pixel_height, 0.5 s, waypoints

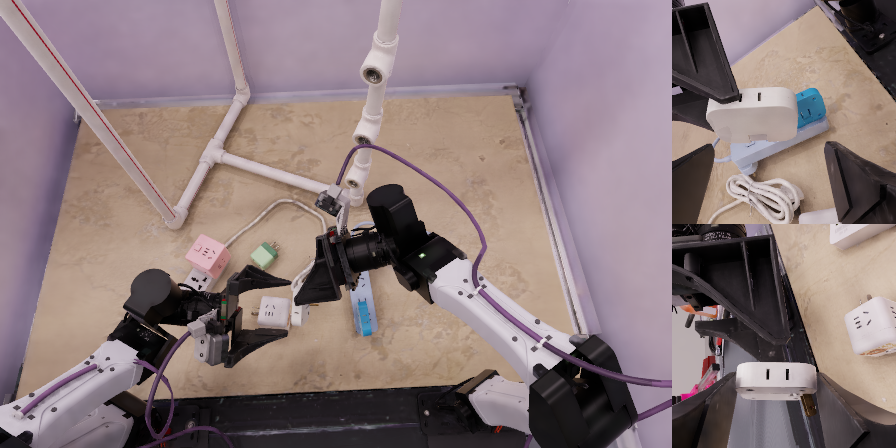R -50 707 201, -94 31 -13, 19 82 54, 56. L -90 726 171, 99 3 -10, -10 54 -83, 84. Camera 909, 0 91 41, 100 0 0

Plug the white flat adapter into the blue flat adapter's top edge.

R305289200500500499486 L295305190498498499501
